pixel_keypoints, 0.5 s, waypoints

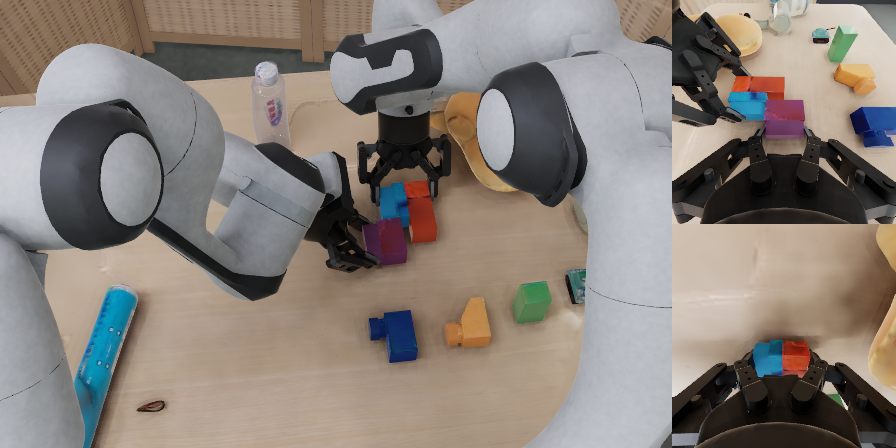R 104 -43 1283, 5 83 56, 99 -9 5, 73. L 44 27 1236, 64 35 68, 13 83 -54, 52. Camera 1078, 0 -54 -84

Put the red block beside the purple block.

R569354500553461501586456499 L457471453515531465512502448
